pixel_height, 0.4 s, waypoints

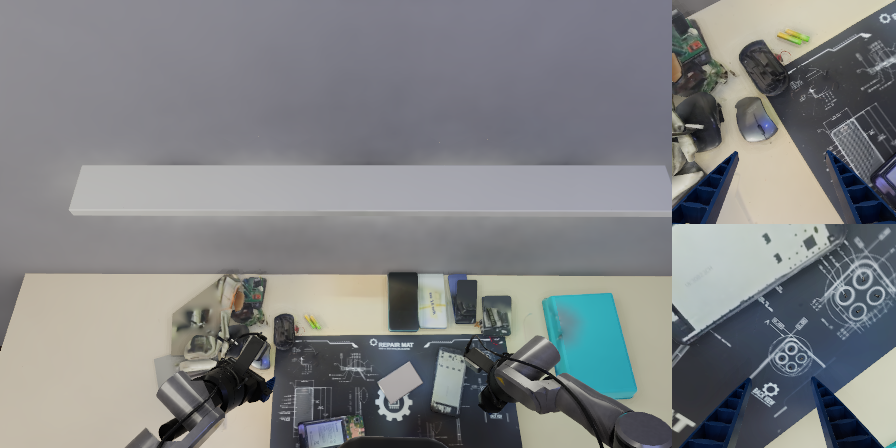R 357 1335 255, -1 100 -2, 72 2 70, 54. L -205 1248 302, 28 84 46, 85 0 -52, 74. Camera 1362, -2 87 49, 100 2 0

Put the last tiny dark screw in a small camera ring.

R495401058500500501547 L258372113500500500501
